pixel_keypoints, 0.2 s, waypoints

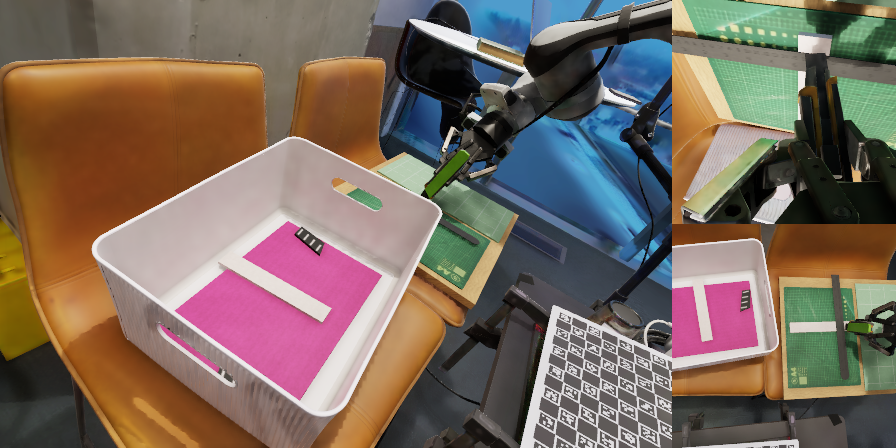R 238 -105 779, -73 68 5, 66 72 -20, 32. Camera 440, 27 -76 -60

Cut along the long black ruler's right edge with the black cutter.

R648375499605427496611436504
